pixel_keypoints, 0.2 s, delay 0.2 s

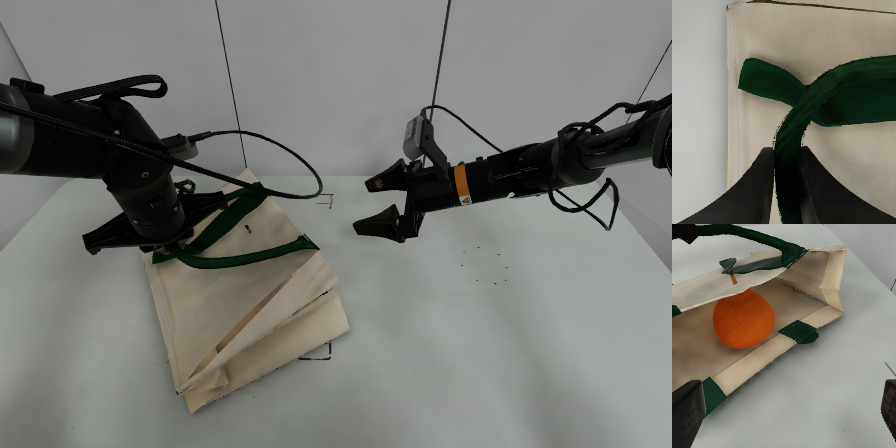R 51 -31 571, -89 17 43, 22 -66 72, 99. L -233 25 515, -21 41 89, 87 -34 37, 13. Camera 496, -1 -73 -69

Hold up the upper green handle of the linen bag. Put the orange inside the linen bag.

R611446497526511492538437500 L331503581358553558339563562
